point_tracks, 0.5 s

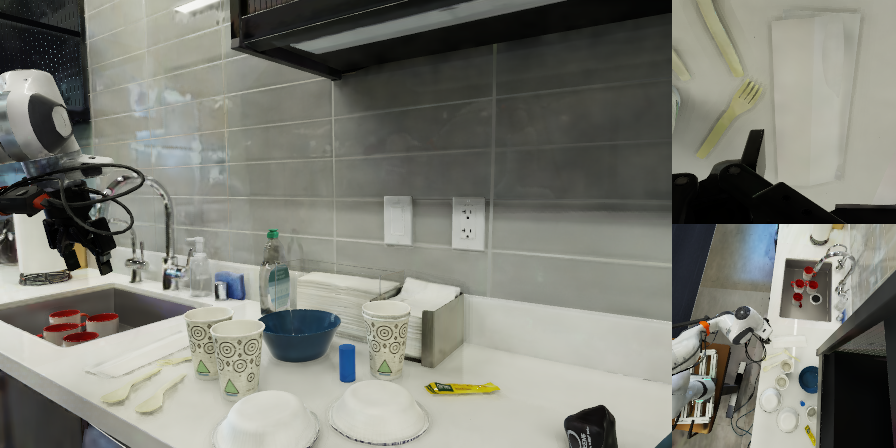R -446 88 813, 13 94 32, -89 -3 45, 84. Camera 351, -1 -100 -9
0: (69.5, 209.6, 0.776)
1: (109.4, 274.7, 0.790)
2: (72.7, 270.2, 0.837)

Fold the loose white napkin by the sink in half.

0: (70.3, 209.2, 0.775)
1: (110.2, 274.2, 0.790)
2: (73.7, 269.8, 0.837)
